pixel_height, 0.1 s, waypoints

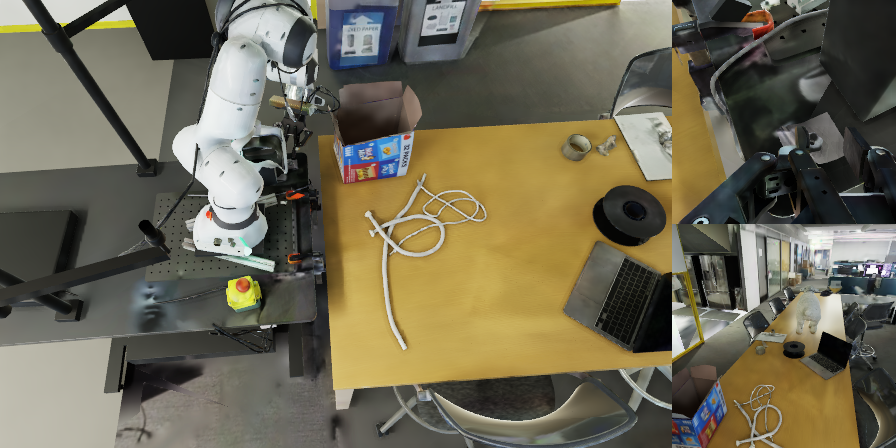R -166 1190 879, -20 69 -70, -95 4 31, 32. Camera 1319, 0 89 45, 100 1 0

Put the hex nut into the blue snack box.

R290156120503502498499
